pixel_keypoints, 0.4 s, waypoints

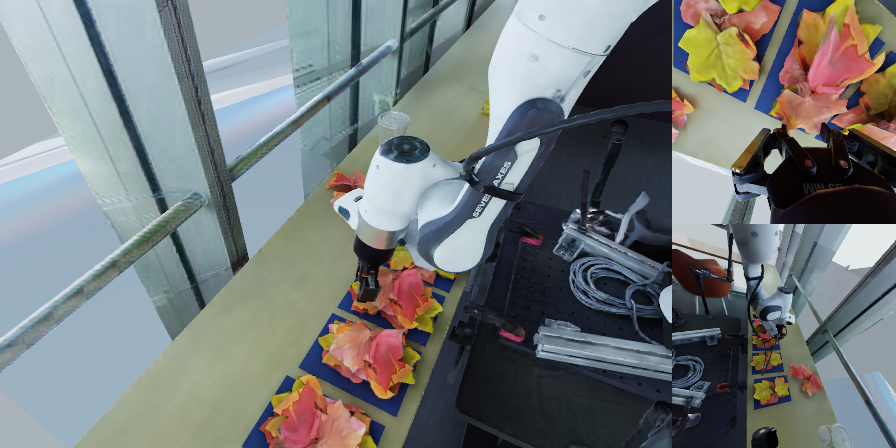R 52 128 806, -14 69 71, -2 72 -70, 58. Camera 682, 0 -73 -68

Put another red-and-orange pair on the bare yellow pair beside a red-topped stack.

R536537501525575495525614506
